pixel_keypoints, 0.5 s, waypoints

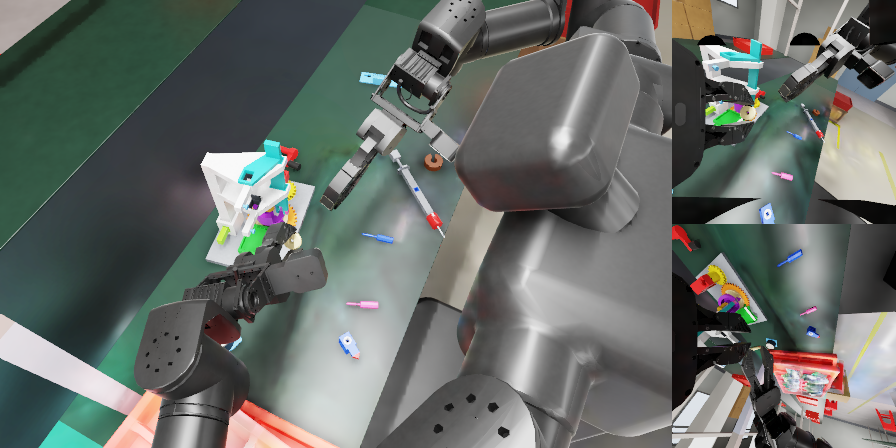R -8 -42 823, -58 76 30, -30 15 -94, 20. L -79 33 813, 20 -32 93, 27 93 26, 34. Camera 886, 0 -52 -85

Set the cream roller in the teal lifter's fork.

R528402477489481475487489480 L432570500457536495454520505
